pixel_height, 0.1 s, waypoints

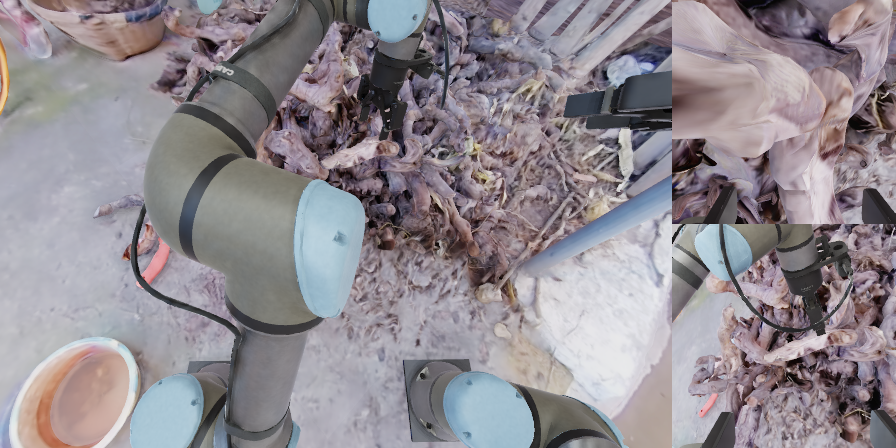R 281 222 256, -59 61 53, 81 49 33, 88. L 96 498 517, -13 97 -19, 50 -10 -86, 82. Camera 803, 1 89 45, 100 -1 0

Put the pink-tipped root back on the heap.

R577115581500500500500 L365123337500500501500
